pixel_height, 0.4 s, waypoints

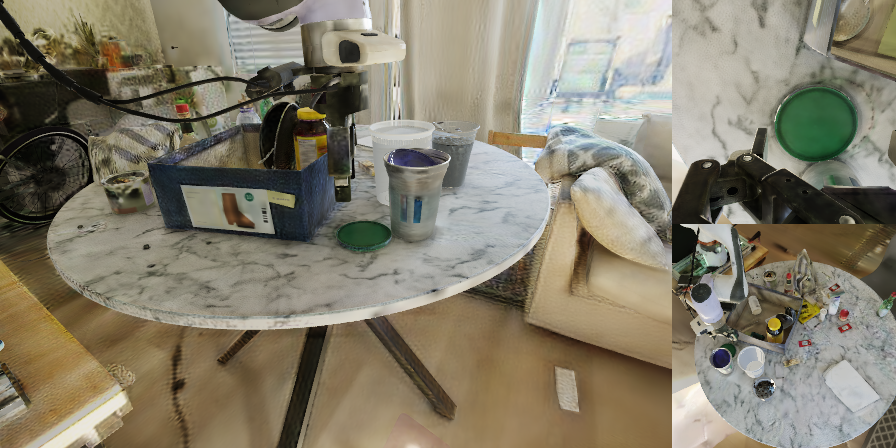R 5 198 496, 2 100 -1, 10 1 99, 88. Camera 280, -2 46 89, 100 5 0

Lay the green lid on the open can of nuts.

R353238000501500497499
